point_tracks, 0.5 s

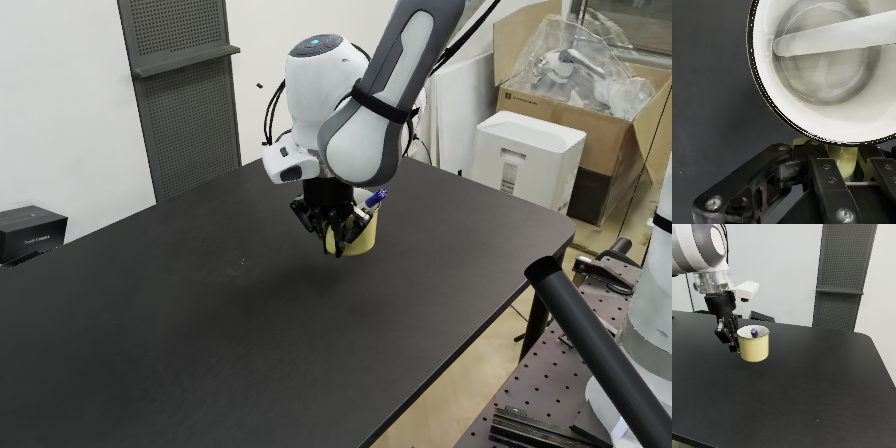R -3 37 942, 7 74 67, 90 25 -37, 16. Camera 624, 0 -84 -54
0: (328.7, 188.8, 0.862)
1: (324.2, 243.7, 0.948)
2: (344.4, 249.6, 0.935)

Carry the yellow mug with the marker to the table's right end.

0: (346.3, 146.2, 0.973)
1: (350.3, 201.2, 1.054)
2: (357.4, 205.7, 1.040)
